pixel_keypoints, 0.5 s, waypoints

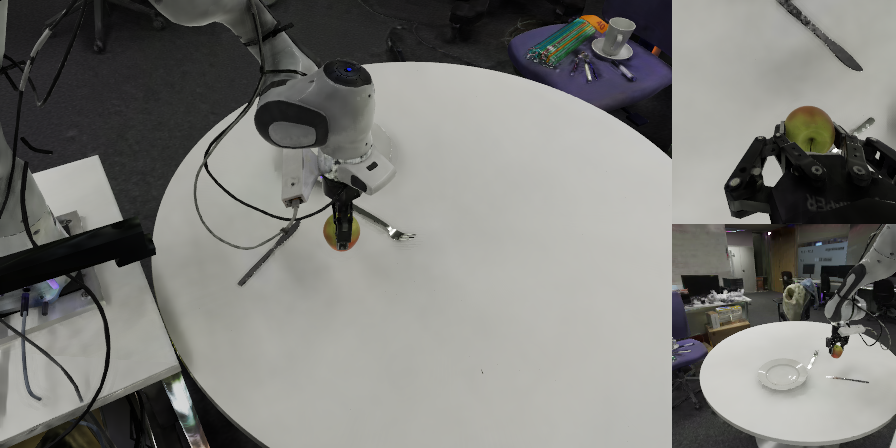R 11 16 1040, -1 68 73, -4 -73 68, 65. Camera 852, 0 -68 -73

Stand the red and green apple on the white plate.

R504330643506411647502391617
